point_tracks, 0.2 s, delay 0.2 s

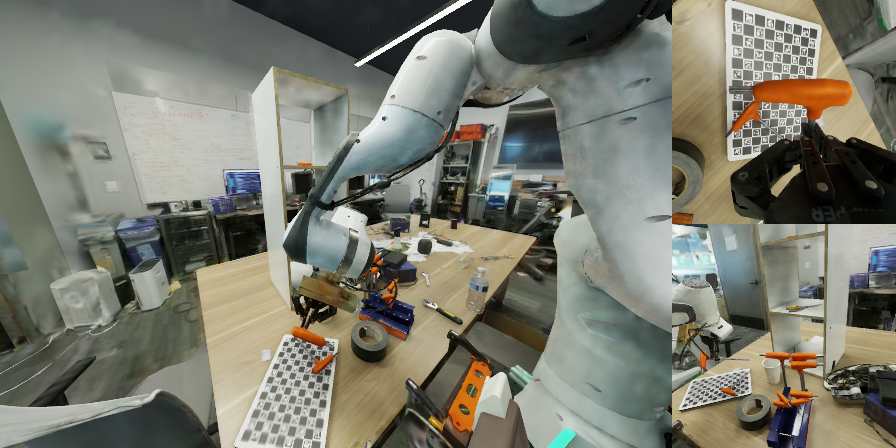R -87 281 535, -38 91 19, -93 -37 -6, 9. Camera 597, 0 -96 -27
0: (320.6, 288.5, 0.513)
1: (309.8, 326.7, 0.536)
2: (300.0, 323.2, 0.534)

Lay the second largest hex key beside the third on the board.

0: (302.7, 329.6, 0.477)
1: (299.1, 356.5, 0.532)
2: (292.2, 359.7, 0.521)
